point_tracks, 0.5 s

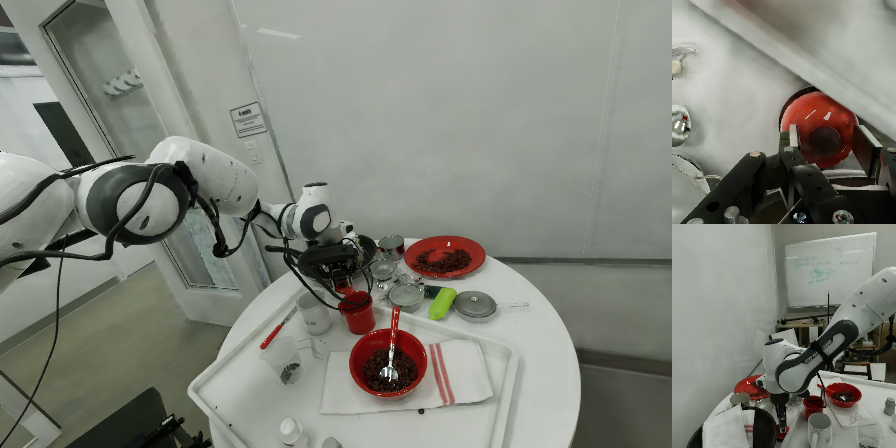R 18 195 884, 23 89 39, -97 19 15, 42. Camera 566, -24 -89 -39
0: (333.0, 252.5, 0.837)
1: (350.9, 282.3, 0.879)
2: (332.5, 285.2, 0.888)

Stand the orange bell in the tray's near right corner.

0: (332.8, 251.8, 0.837)
1: (351.1, 281.6, 0.879)
2: (332.5, 284.7, 0.888)
